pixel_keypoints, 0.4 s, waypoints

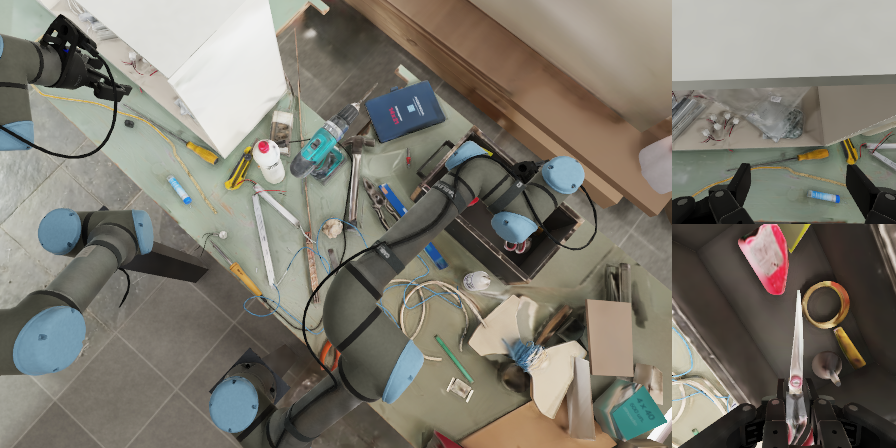R 449 -8 1204, 2 27 96, 96 -28 6, 19. L -487 -323 1034, 31 -17 94, 74 66 -13, 88. Camera 1374, 0 -18 -98

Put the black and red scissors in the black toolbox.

R677488590659508582665505581
